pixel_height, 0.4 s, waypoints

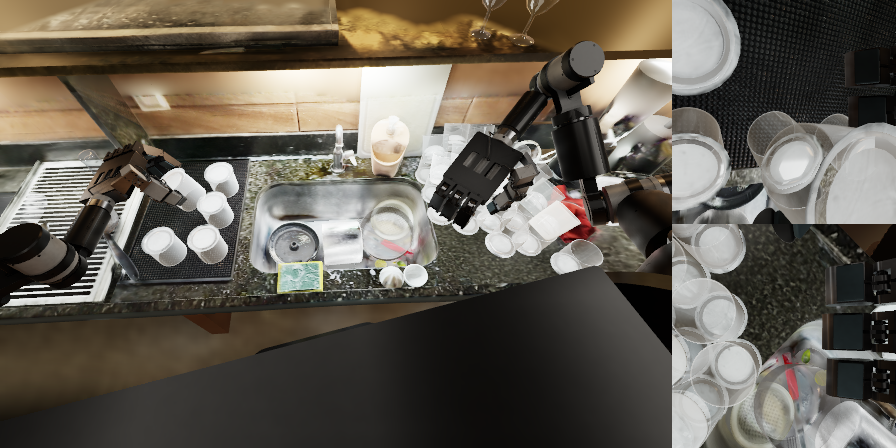R 342 571 402, 36 91 21, 92 -38 8, 33, tips -112 -66 130, -102 -103 129, -78 -122 129, -56 -142 123. L -409 582 475, 43 90 -1, -61 30 73, 56, tips -107 54 139, -133 142 132, -94 144 134, -66 157 127. Base. Head -14 57. Camera 769, 0 84 54, 100 0 0

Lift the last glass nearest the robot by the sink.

R504223159501481501499t500500500i500500500m500500500r500500500 L162199140495491536498t500500500i500500500m500500500r500500500 B500500500 E500499
